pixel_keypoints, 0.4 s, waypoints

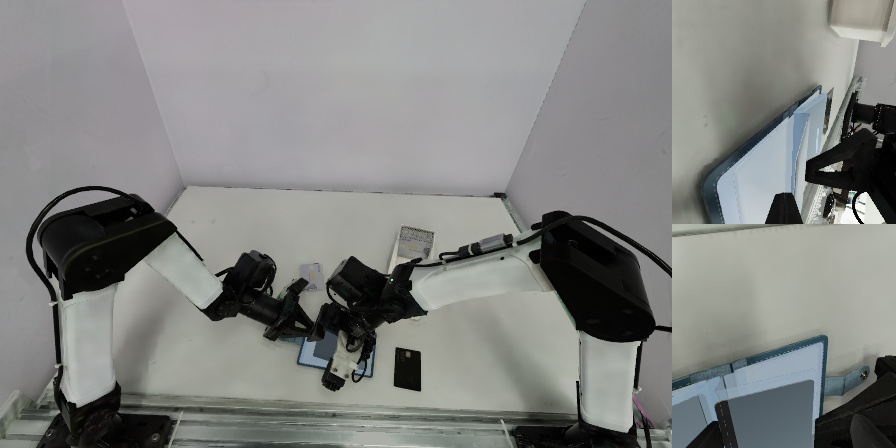R -15 247 676, -52 61 59, -83 -52 -19, 71. L -51 231 713, 86 47 21, 48 -61 -63, 0. Camera 664, 2 -76 -65

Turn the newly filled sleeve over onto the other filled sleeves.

R548616433529673447488638439 L427628497479659497475665497
